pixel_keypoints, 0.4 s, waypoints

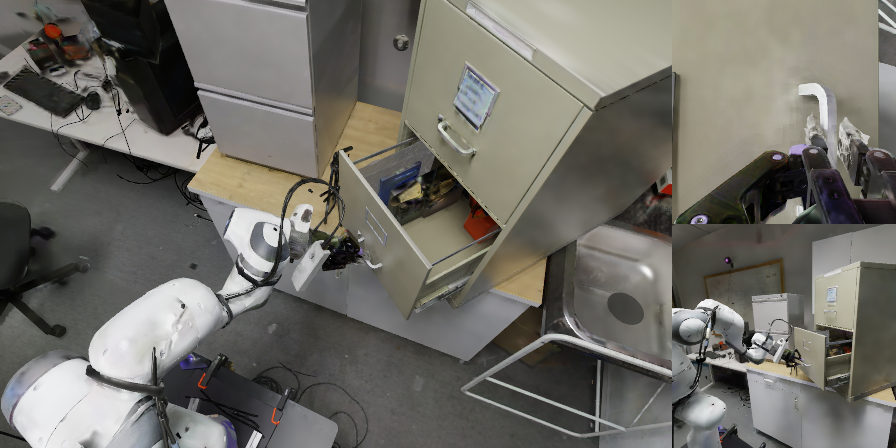R 66 85 988, 87 25 43, -47 68 56, 12. Camera 1102, -1 -54 -84

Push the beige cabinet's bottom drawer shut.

R517510536559521536555528529
